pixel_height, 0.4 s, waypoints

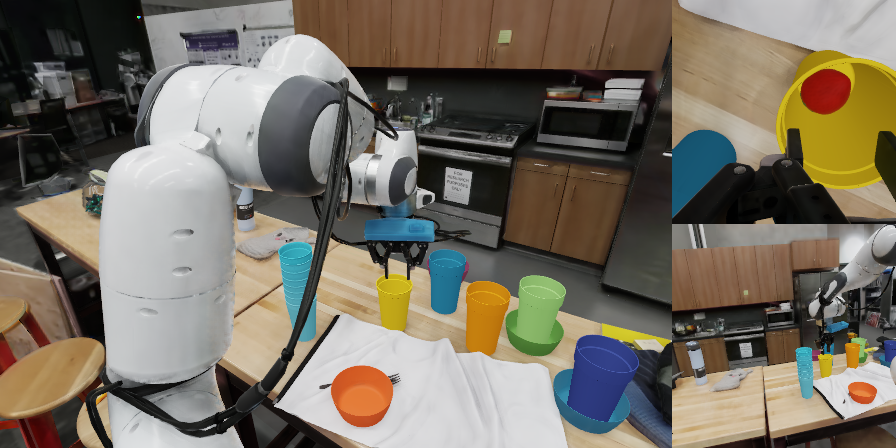R 118 508 768, 3 100 0, -98 3 21, 46. Camera 660, -2 43 90, 100 5 0

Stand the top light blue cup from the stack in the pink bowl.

R384230272504501502501
